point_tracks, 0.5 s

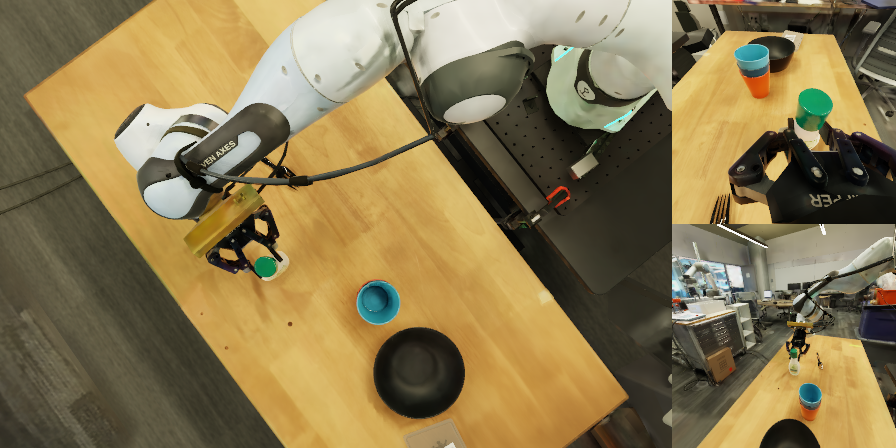R -123 71 1051, 53 65 55, -76 65 -4, 37. Camera 1166, 1 -4 -100
0: (224.7, 219.9, 0.985)
1: (279.3, 253.4, 1.052)
2: (255.0, 274.2, 1.049)

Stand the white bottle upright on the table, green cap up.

0: (227.1, 220.5, 1.003)
1: (273.0, 259.8, 1.069)
2: (264.4, 267.2, 1.068)
